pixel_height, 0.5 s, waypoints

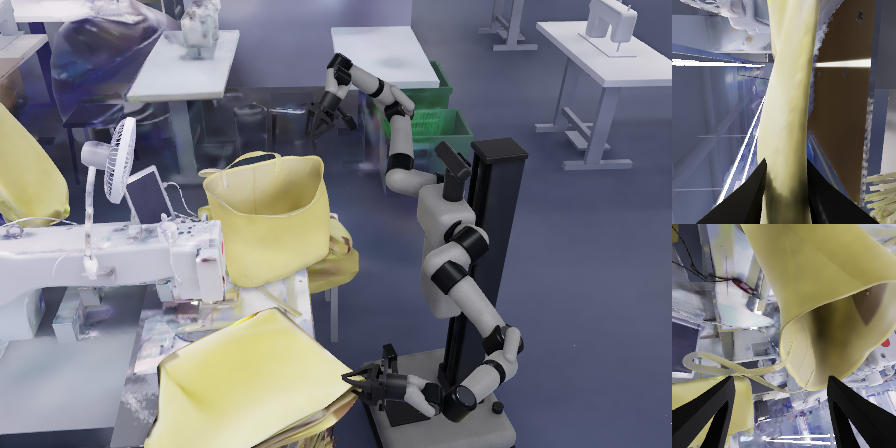R -74 773 1598, -50 78 -37, 33 -23 -92, 59. L 22 1030 885, -99 4 17, 4 100 1, 20. Base. Camera 1517, 0 56 83, 100 0 0

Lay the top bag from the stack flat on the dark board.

R311135745500500500501 L328389447499500502480 B500500500
